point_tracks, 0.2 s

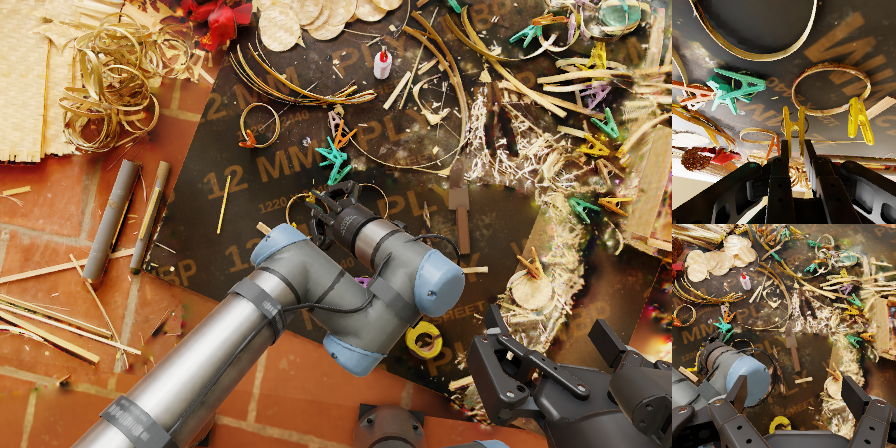R 189 87 330, 11 -47 88, 99 12 -7, 88. L -39 -45 678, -56 -41 73, -47 87 12, 17. Camera 763, -6 -1 -100
0: (616.1, 452.6, 0.225)
1: (482.1, 310.9, 0.334)
2: (602.7, 326.8, 0.327)
10: (352.6, 226.6, 0.591)
11: (310.6, 208.9, 0.680)
12: (319.7, 191.8, 0.676)

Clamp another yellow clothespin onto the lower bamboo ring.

10: (352.8, 227.6, 0.598)
11: (314.1, 205.5, 0.687)
12: (319.2, 196.3, 0.684)
